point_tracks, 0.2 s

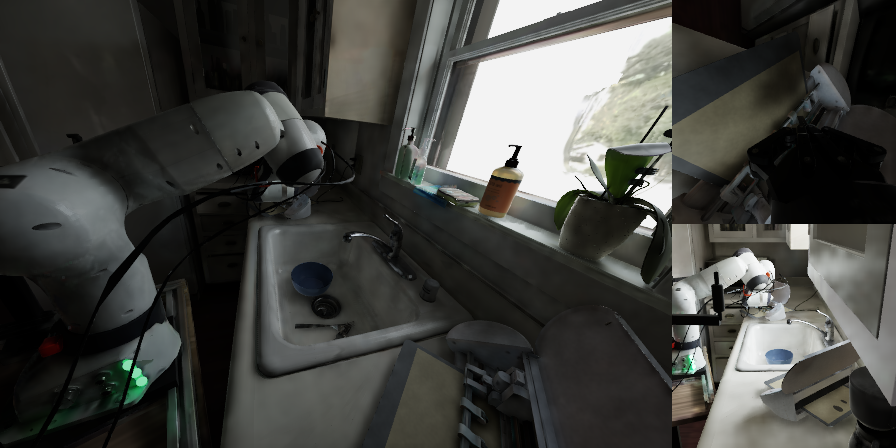R -324 -138 1083, -38 30 87, -19 -95 24, 0. Camera 441, 11 -90 -42
0: (275.4, 186.0, 0.978)
1: (272.5, 198.5, 1.081)
2: (272.0, 194.9, 1.085)

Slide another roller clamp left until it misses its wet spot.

0: (275.0, 188.0, 0.985)
1: (272.3, 200.4, 1.087)
2: (271.8, 196.7, 1.092)
